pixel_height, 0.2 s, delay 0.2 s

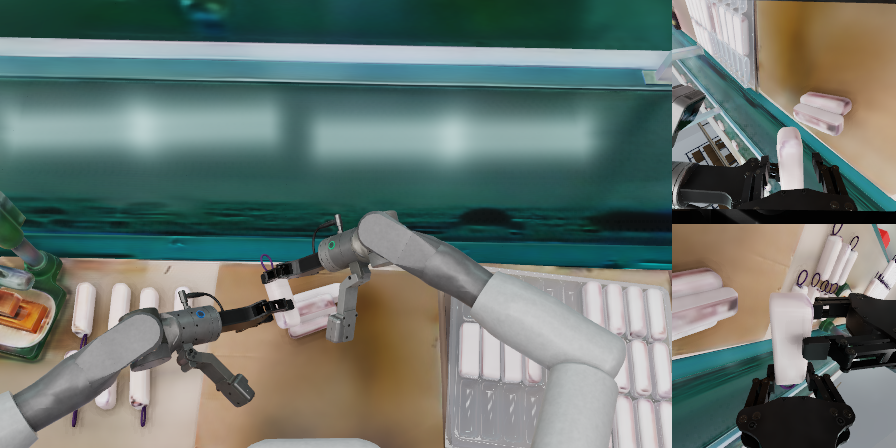R -97 1013 406, -70 71 4, -67 -64 -37, 36. L -93 1015 342, 68 64 37, -65 75 -11, 53. Camera 1197, 1 89 45, 100 -1 0

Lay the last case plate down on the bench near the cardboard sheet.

R276277184500500500464 L283310173500500500447
